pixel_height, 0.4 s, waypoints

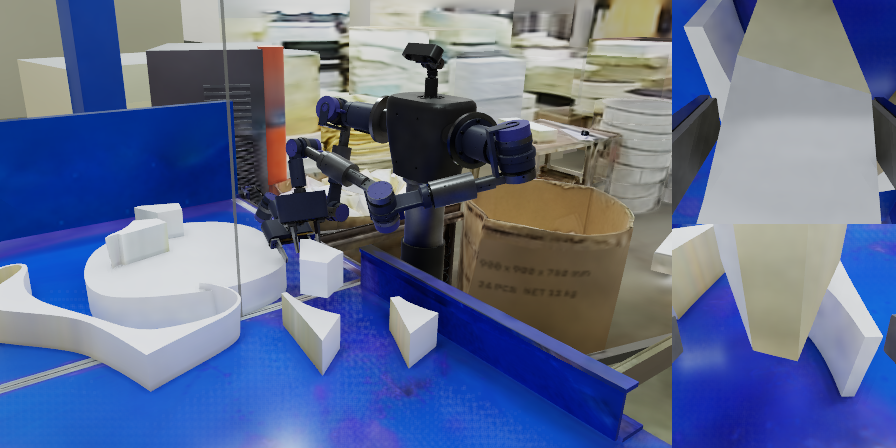R -115 744 1745, 38 35 -86, -92 0 -40, 90. L -86 690 1686, 15 93 -35, 91 1 41, 63. Camera 931, 0 34 94, 100 0 0

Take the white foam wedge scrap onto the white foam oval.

R307264178500501500500 L308247241500500500459
